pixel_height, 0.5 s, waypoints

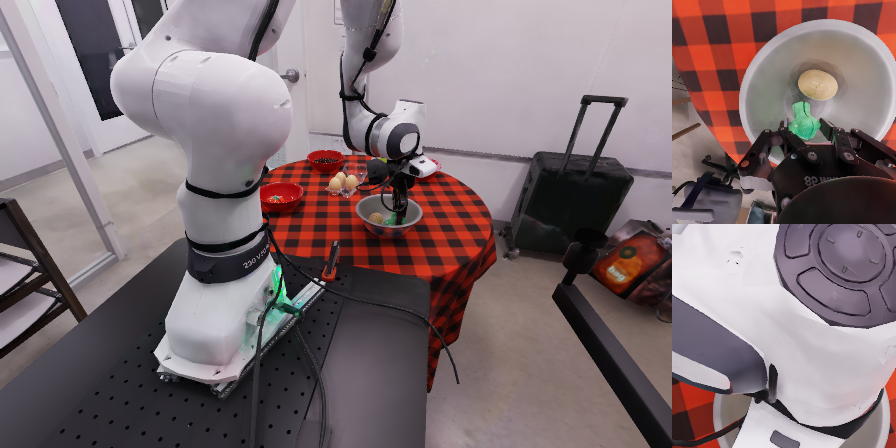R 187 513 823, 0 100 -3, 6 3 100, 53. Camera 557, 0 54 84, 100 0 0

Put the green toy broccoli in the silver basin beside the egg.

R397222031503500499461
